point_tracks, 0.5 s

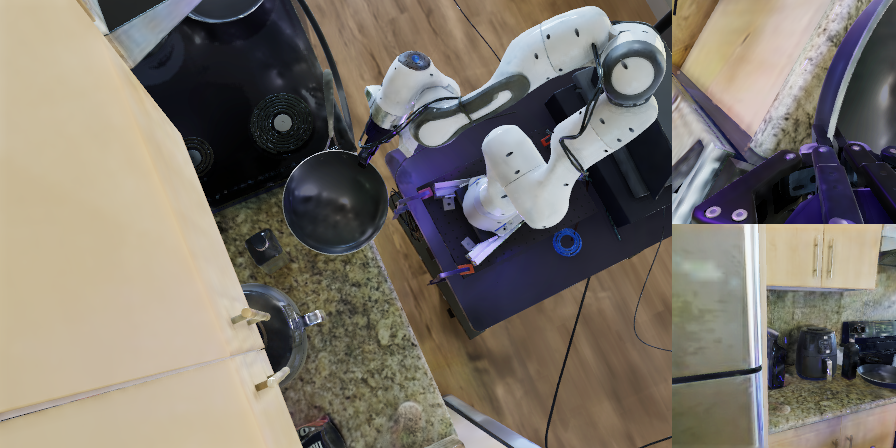R 72 -161 1468, -28 56 78, -45 64 -63, 5. Camera 1469, 0 -18 -98
0: (379.1, 131.2, 1.375)
1: (365.3, 160.0, 1.476)
2: (361.4, 165.4, 1.460)

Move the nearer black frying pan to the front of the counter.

0: (360.6, 160.8, 1.400)
1: (358.0, 193.1, 1.493)
2: (357.9, 198.2, 1.479)
